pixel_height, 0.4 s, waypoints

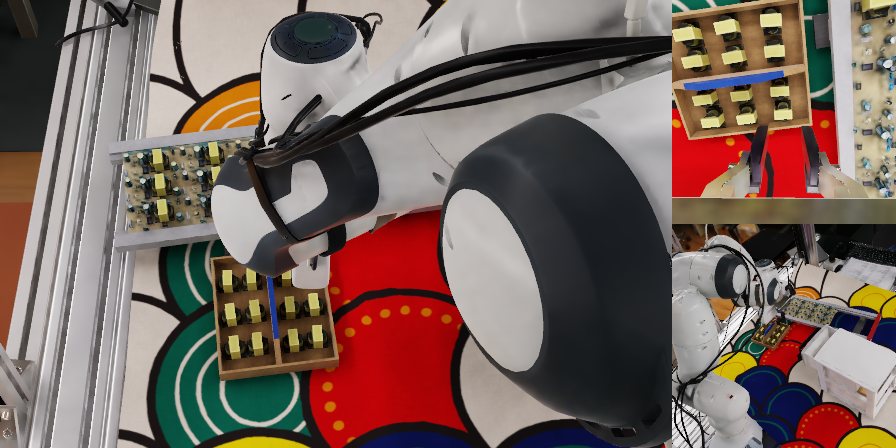R -10 814 494, -1 100 0, -2 0 100, 27. Camera 892, 2 84 54, 100 -2 0

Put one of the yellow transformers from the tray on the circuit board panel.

R309267027500497499501
